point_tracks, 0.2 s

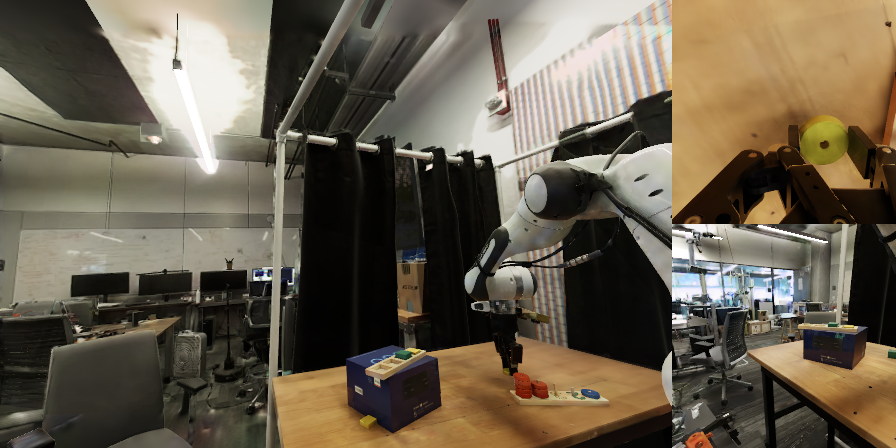R 535 445 834, 5 99 -14, -13 -13 -98, 36. Camera 389, -5 -99 15
0: (504.8, 328.3, 0.851)
1: (505.8, 365.6, 0.862)
2: (515.0, 372.7, 0.807)

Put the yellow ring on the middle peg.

0: (520.9, 320.3, 0.825)
1: (525.4, 361.2, 0.817)
2: (529.2, 363.6, 0.797)
